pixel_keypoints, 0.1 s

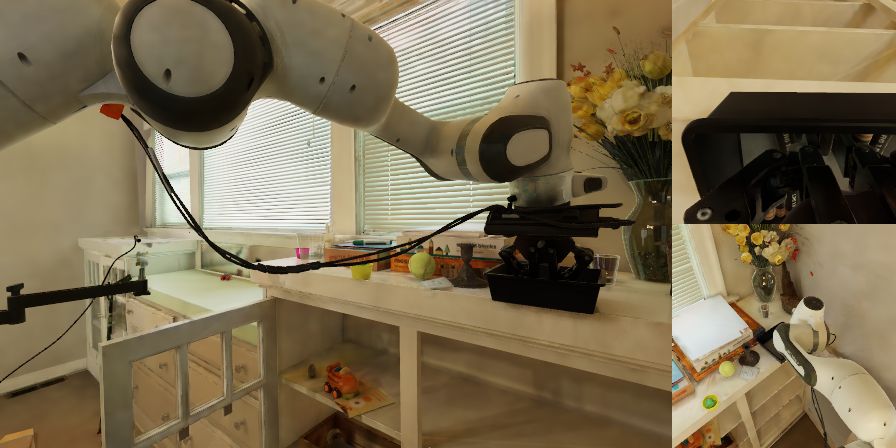R 360 121 563, 22 94 27, -77 0 64, 18. Camera 164, -2 -100 -3

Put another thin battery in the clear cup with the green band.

R704511499714609509701608488
